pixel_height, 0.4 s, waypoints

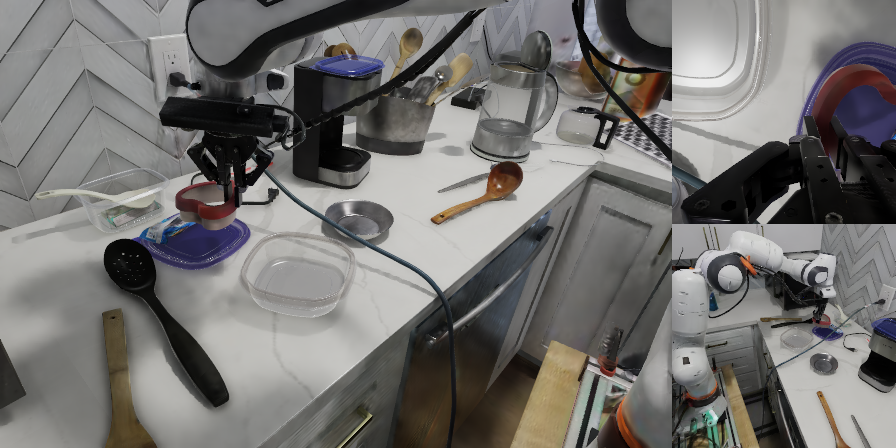R -145 354 628, -2 100 -2, -100 -2 9, 12. Camera 468, 3 53 85, 100 -6 0

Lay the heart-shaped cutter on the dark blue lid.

R225214075502507497488
